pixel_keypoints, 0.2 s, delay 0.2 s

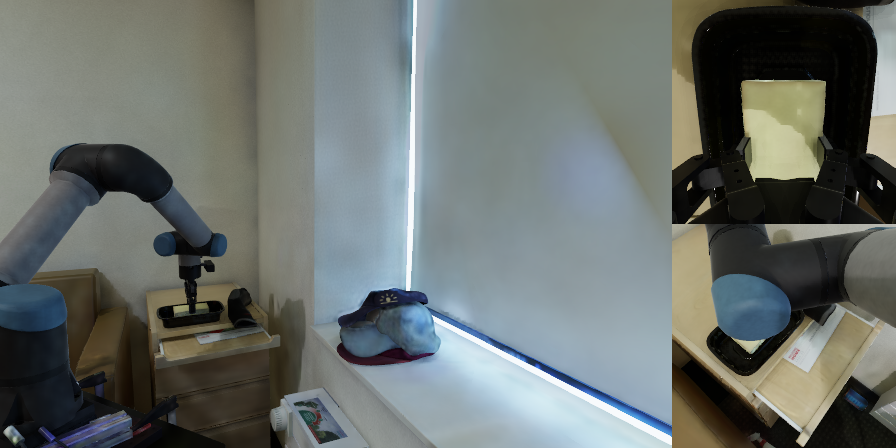R -517 296 1493, -1 99 12, 42 11 -90, 53. Camera 524, 1 -99 -12

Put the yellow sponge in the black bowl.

R355584503355627510358640495
